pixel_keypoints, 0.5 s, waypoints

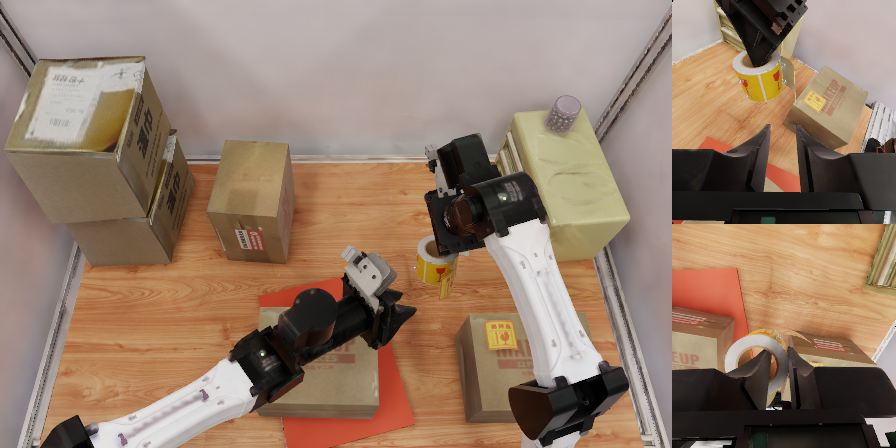R 187 35 866, -6 11 99, 98 -19 8, 21. L 104 120 809, 83 -37 41, 56 58 -59, 28. Camera 1027, -1 -49 -87

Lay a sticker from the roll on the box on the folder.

R635516475603518480614515479 L506668488581625482561593482
